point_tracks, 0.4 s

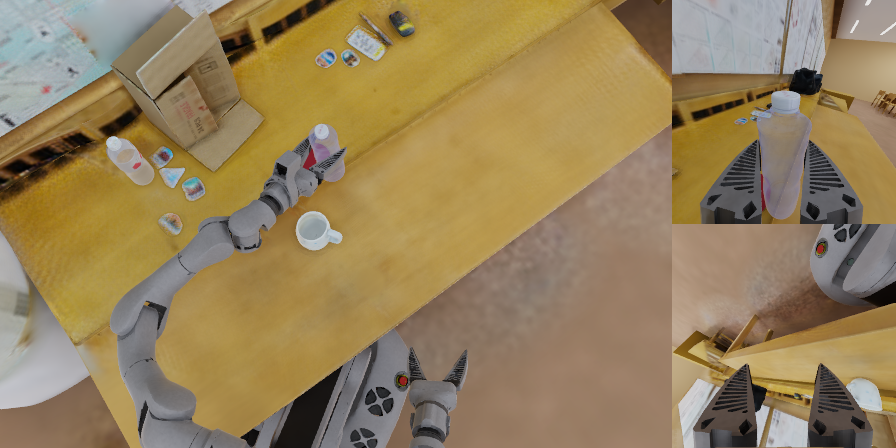R 246 312 1358, 23 -53 82, -96 0 27, 119. L -20 -201 1430, 54 -64 54, 84 46 -30, 80. Camera 1533, 0 -27 -96
0: (433.8, 392.0, 1.260)
1: (467.8, 355.3, 1.339)
2: (409.5, 351.9, 1.377)
10: (301.0, 173.0, 1.365)
11: (344.9, 153.2, 1.414)
12: (311.9, 136.8, 1.445)

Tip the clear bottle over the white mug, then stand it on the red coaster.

0: (433.8, 392.0, 1.260)
1: (467.9, 355.3, 1.339)
2: (409.4, 351.9, 1.377)
10: (291.3, 160.8, 1.366)
11: (325.7, 137.3, 1.430)
12: (305.2, 126.3, 1.438)
